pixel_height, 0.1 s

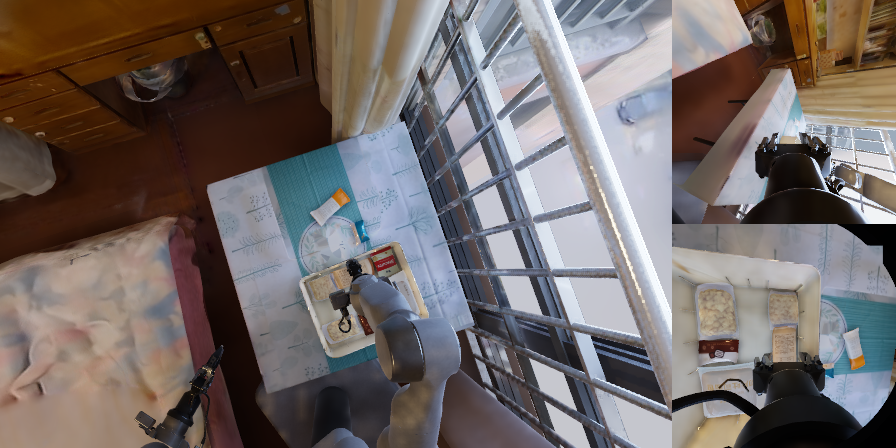R 69 1335 -28, -6 98 16, -37 -18 91, 67. L -302 1204 -233, 41 43 80, 19 -90 38, 46. Camera 1361, 1 100 9, 100 -1 0

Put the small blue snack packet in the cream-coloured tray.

R356275056499496499499 L220352157500500500500
